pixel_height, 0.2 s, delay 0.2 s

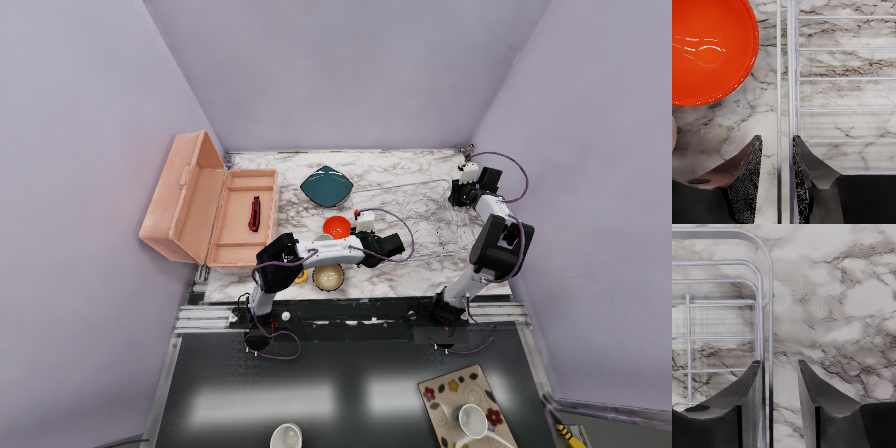R 459 856 601, -11 67 73, 98 -3 18, 24. L 84 856 413, -11 61 78, 99 -2 15, 24. Camera 950, 0 87 49, 100 0 0

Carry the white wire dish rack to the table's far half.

R452198091495501503501 L362241092498499494501
